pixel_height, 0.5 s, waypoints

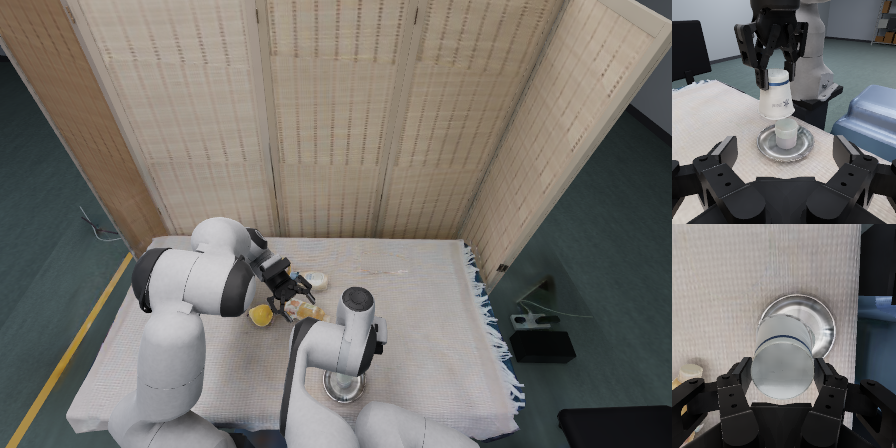R 62 967 372, -1 100 2, -5 2 -100, 55. L -80 962 502, 65 30 -69, -73 0 -69, 85. Camera 1141, 2 74 67, 100 -3 0

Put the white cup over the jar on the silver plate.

R347363155497503499499 L302311179500500500501
